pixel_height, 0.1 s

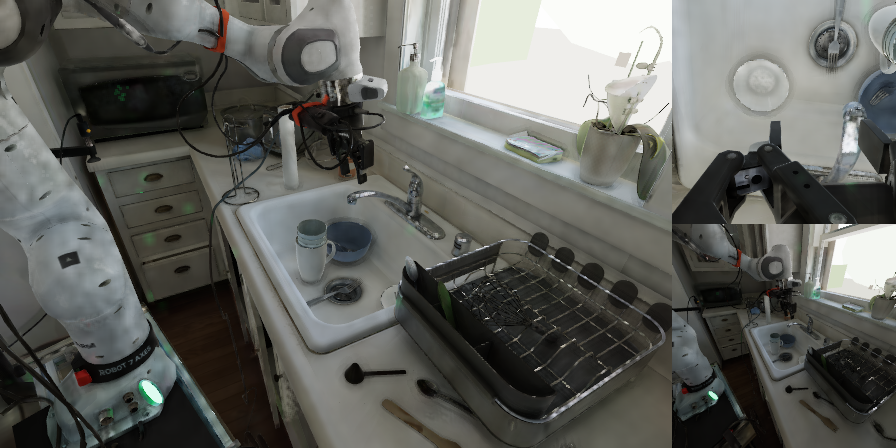R 37 347 735, 14 99 3, -56 6 83, 60. Camera 589, 0 55 84, 100 0 0

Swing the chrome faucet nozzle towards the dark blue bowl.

R361172228504502500499
